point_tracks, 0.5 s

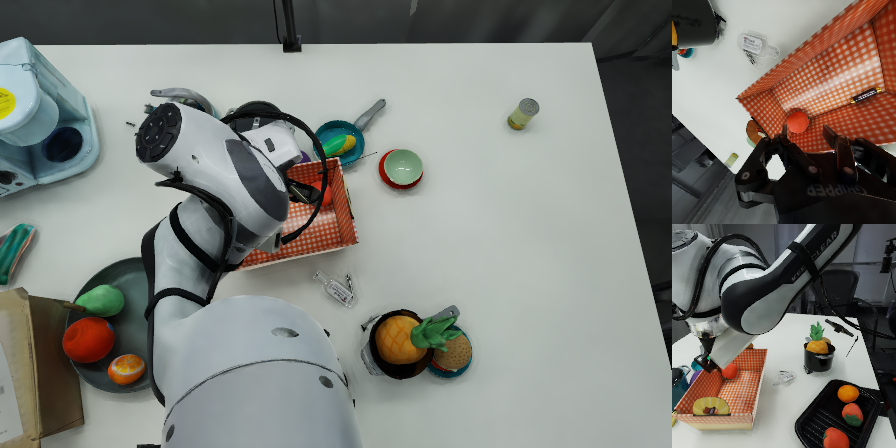R -70 -53 719, 34 12 93, -90 -26 36, 65. Camera 782, 0 -29 -96
0: (265.7, 180.7, 0.607)
1: (318.5, 201.0, 0.704)
2: (279.1, 190.2, 0.735)

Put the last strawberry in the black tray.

0: (279.4, 188.1, 0.660)
1: (329.1, 205.1, 0.754)
2: (292.6, 195.5, 0.787)
